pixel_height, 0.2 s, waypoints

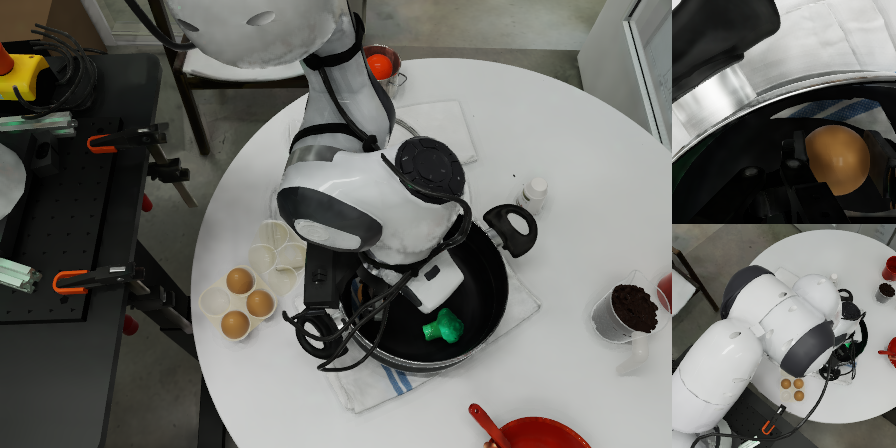R 30 709 253, -15 99 1, 4 -1 100, 39. Camera 765, -2 89 46, 100 2 0

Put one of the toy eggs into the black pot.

R372297051501500499467
